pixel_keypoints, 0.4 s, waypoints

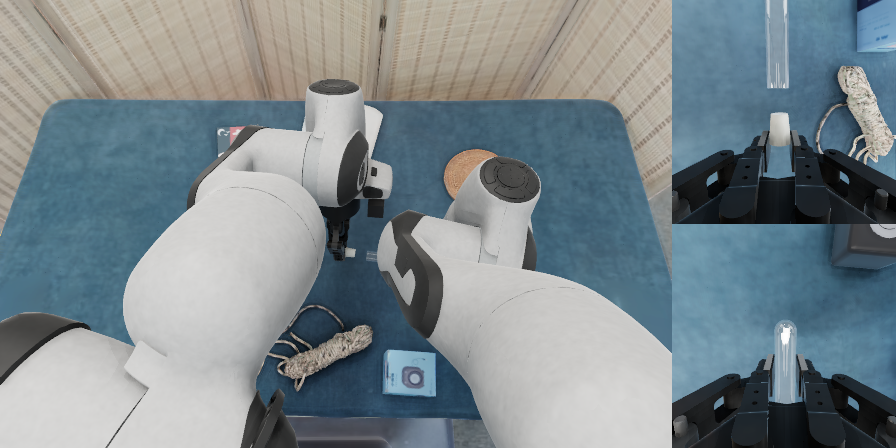R 206 73 797, 2 38 92, -13 92 -38, 18. L 8 46 810, 3 71 71, -13 71 -70, 18. Camera 857, -1 -38 -92

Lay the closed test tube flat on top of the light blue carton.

R626525499610550495610566504 L508467501509543508510531493
